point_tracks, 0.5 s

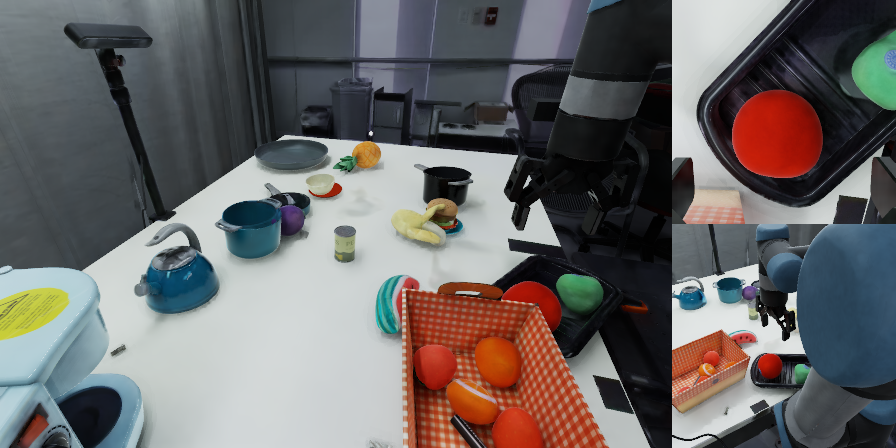R 303 3 494, 0 86 50, 99 6 -9, 85. Camera 425, 0 -86 -50
0: (584.2, 141.6, 0.433)
1: (514.5, 223.9, 0.499)
2: (593.7, 228.2, 0.489)

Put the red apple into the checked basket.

0: (566.0, 204.3, 0.453)
1: (500.2, 269.0, 0.532)
2: (581.2, 288.1, 0.494)
